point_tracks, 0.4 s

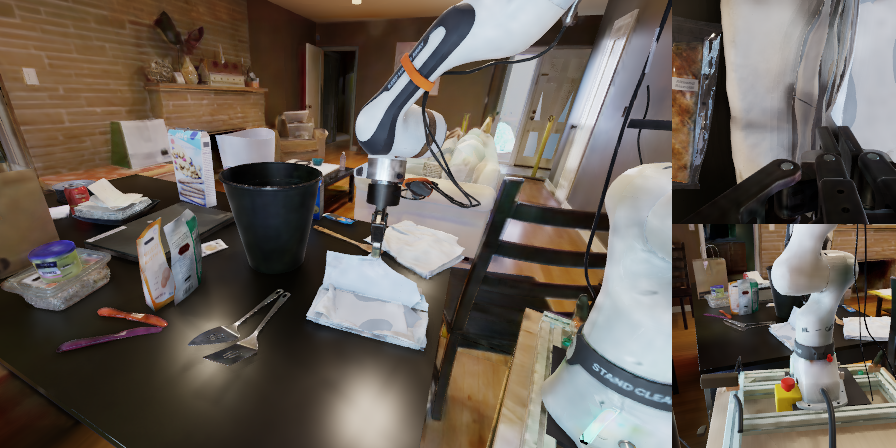R 97 68 713, -8 98 18, -23 16 -96, 8. Camera 480, 4 -91 -41
0: (381.9, 202.6, 0.690)
1: (377.0, 250.6, 0.726)
2: (375.9, 253.5, 0.699)

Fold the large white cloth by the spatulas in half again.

0: (378.9, 214.7, 0.743)
1: (373.6, 260.4, 0.766)
2: (373.0, 262.1, 0.747)
